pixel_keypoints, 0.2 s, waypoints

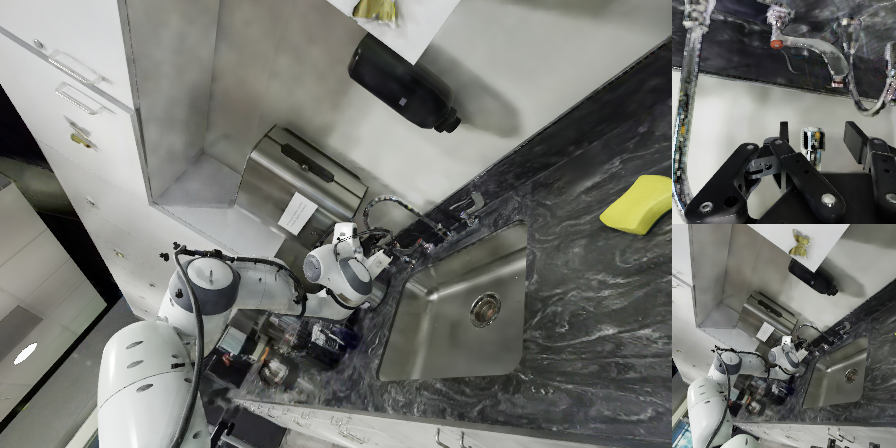R 145 51 1050, 60 -17 78, -50 69 53, 55. Camera 484, -84 -53 -13

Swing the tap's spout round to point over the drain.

R526530512551511513539529508
